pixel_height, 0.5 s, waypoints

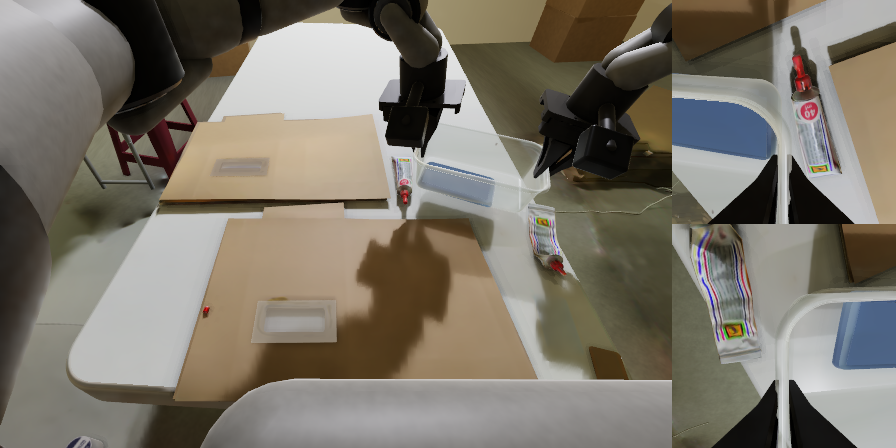R 289 280 370, -14 99 5, -93 -15 35, 6. L 129 282 423, 17 99 0, -92 15 36, 5. Base. Camera 365, 1 73 69, 100 -1 0

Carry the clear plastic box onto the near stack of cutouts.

R465222081498470501494 L324213082499471500495 B500500500
